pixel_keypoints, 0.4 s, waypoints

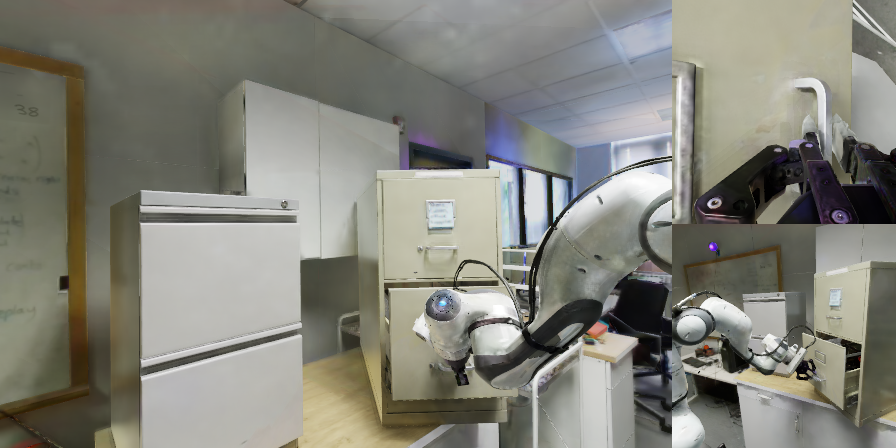R 325 384 866, 34 66 67, 3 71 -71, 13. Camera 600, -2 -100 1

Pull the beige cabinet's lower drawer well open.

R649735266651756285653771291
